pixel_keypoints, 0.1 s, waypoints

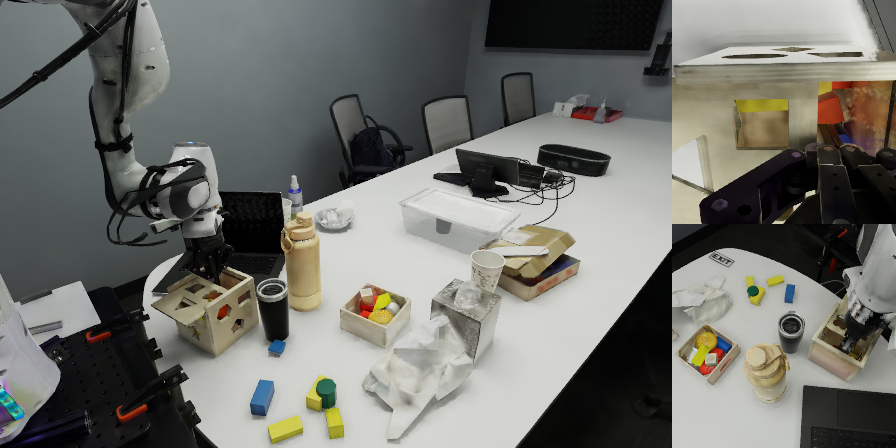R -292 146 957, 2 90 44, 58 -37 73, 0. Camera 675, -2 -89 -45

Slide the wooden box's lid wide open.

R362531467367600468374593469
